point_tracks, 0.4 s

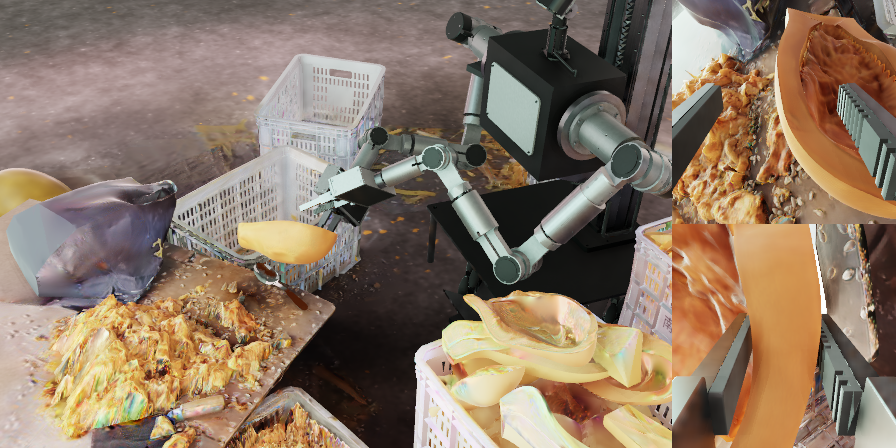R -45 45 1999, -49 85 -22, 52 48 71, 25. L -53 -34 1877, -84 34 43, 49 12 87, 52. Camera 1583, 0 -83 -56
0: (341.4, 200.5, 2.025)
1: (312.0, 238.2, 1.983)
2: (322.1, 247.0, 2.015)
10: (357.7, 189.8, 1.826)
11: (320.2, 210.9, 1.908)
12: (303.9, 206.6, 1.846)

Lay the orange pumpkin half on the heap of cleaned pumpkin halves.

0: (341.5, 200.7, 2.023)
1: (314.7, 240.9, 1.990)
2: (319.2, 244.8, 2.004)
10: (355.9, 190.5, 1.829)
11: (318.5, 211.7, 1.910)
12: (302.5, 207.5, 1.850)
